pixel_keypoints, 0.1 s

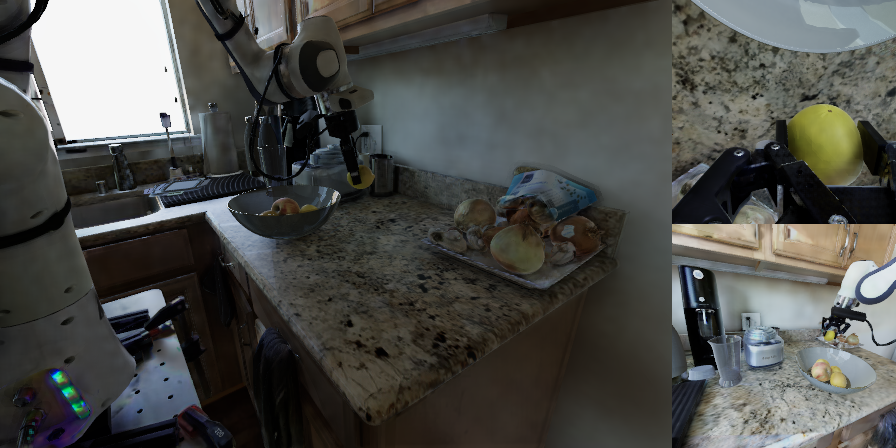R 50 -120 818, 27 84 48, 0 -50 87, 54. Camera 342, -4 -93 -36

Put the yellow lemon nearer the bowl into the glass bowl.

R483360478494436498495428457
